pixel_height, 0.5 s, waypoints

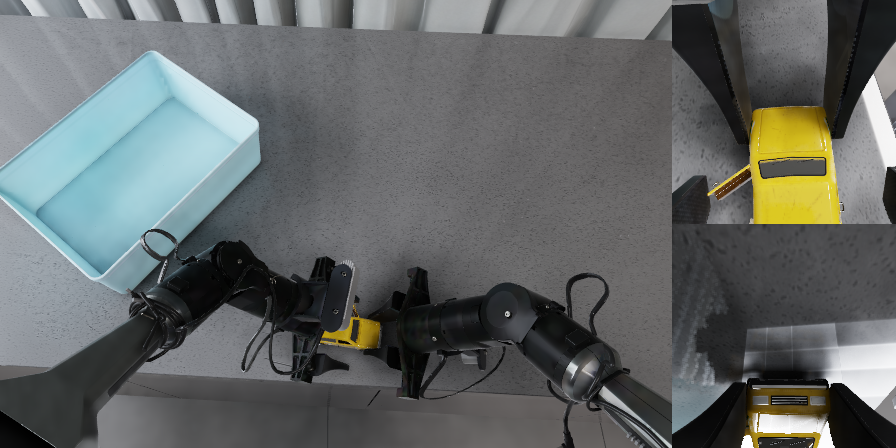R 55 663 140, -60 80 8, -14 0 -99, 42. L 12 661 145, 65 75 -13, -17 -3 -98, 88. Camera 686, 0 91 42, 100 0 0

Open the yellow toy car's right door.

R376335023500500500494 L342330029501501500501
